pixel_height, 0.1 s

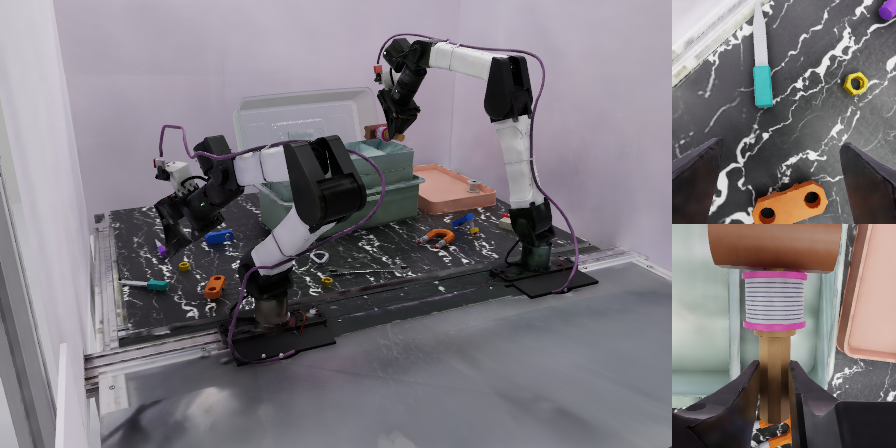R 156 345 1538, -29 80 52, 86 -2 51, 20. L -317 472 1092, -74 60 29, 36 -1 93, 81. Camera 583, 0 37 93, 100 0 0

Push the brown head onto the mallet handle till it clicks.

R394130244504504501480 L176241118499492504499
